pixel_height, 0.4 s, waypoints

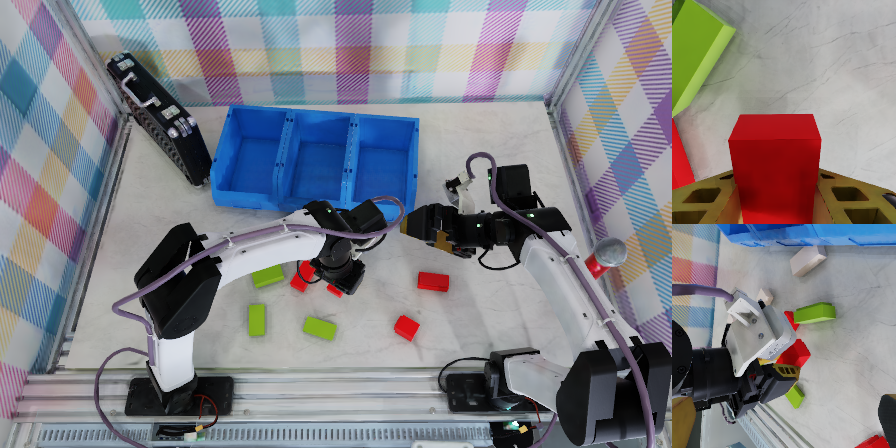R 135 758 410, -79 56 24, 61 78 16, 95. L -9 883 375, 8 100 5, 83 -4 -56, 31. Camera 950, -2 87 50, 100 2 0

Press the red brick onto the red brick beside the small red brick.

R394231196488499534500 L333269104520510462469
